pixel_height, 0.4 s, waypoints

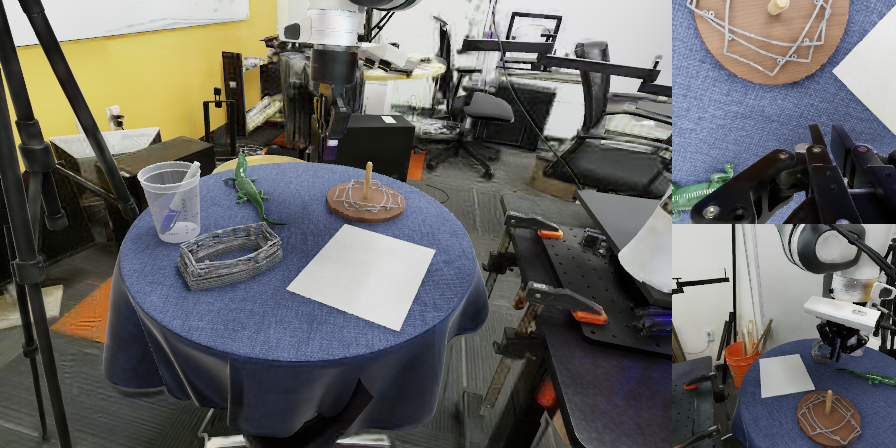R 2 249 659, 0 99 -11, 29 -11 -95, 14. Camera 378, 3 52 86, 100 -6 0

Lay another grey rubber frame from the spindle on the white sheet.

R378130132480560496500
